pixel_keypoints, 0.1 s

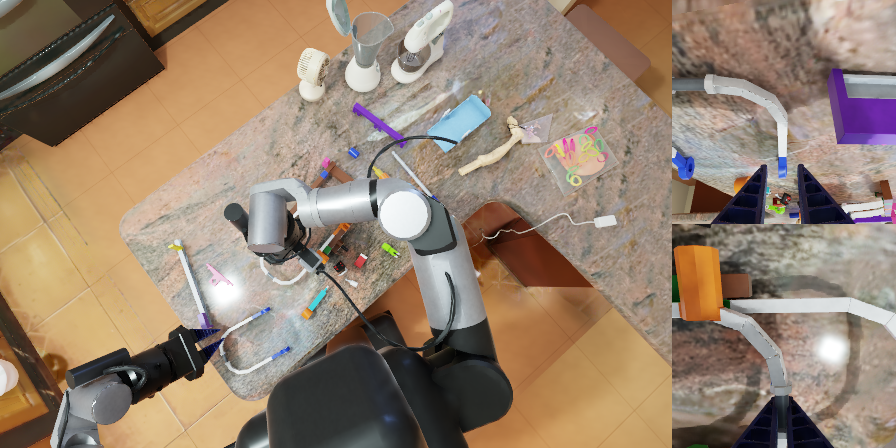R -120 73 907, 9 34 94, -63 75 -21, 8. L -297 282 865, 47 -11 88, -48 -86 15, 22. Camera 960, 0 -17 -99

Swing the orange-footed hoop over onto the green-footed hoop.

R444521500460532502449550499 L342699501378654501388680500
